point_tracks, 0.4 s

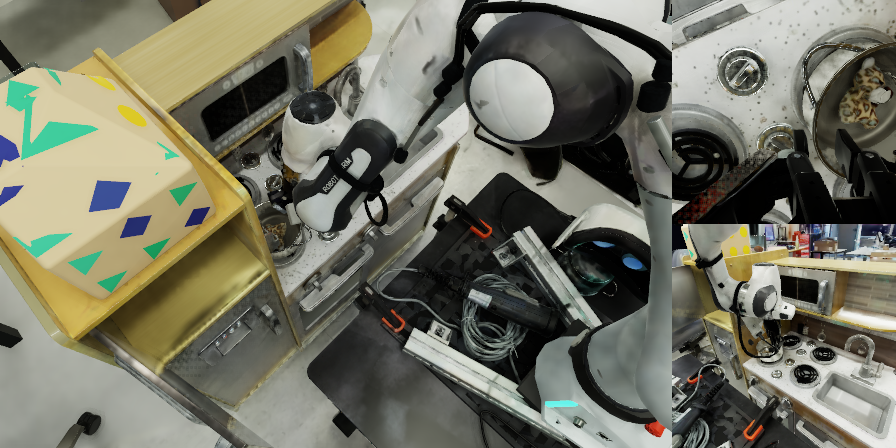R -81 -33 986, -13 43 90, -92 29 -27, 23. Camera 976, 0 -45 -89
0: (302.1, 180.4, 0.879)
1: (307.8, 205.9, 0.992)
2: (289.0, 211.5, 0.980)

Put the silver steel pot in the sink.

0: (302.1, 182.7, 0.890)
1: (307.7, 207.7, 1.003)
2: (289.0, 213.2, 0.991)
